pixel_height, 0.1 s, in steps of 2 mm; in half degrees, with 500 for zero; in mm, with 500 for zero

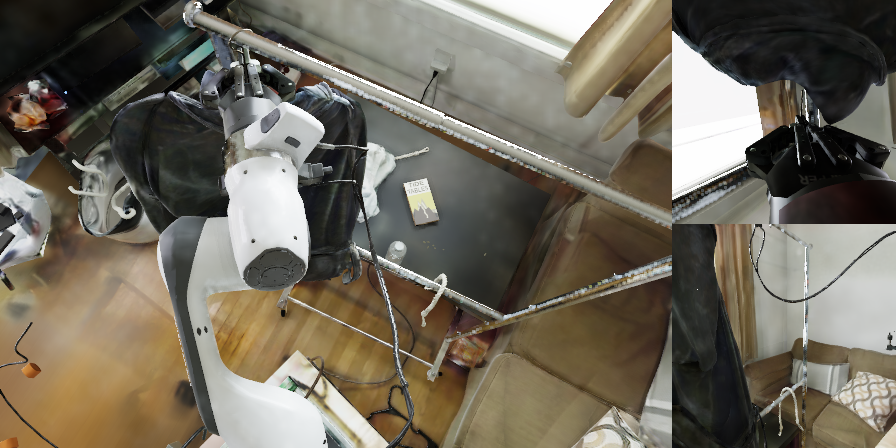R -138 583 434, -19 22 96, -98 -11 -17, 5. Camera 1725, -1 95 30, 100 1 0

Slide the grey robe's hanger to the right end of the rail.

R245059571499501500495
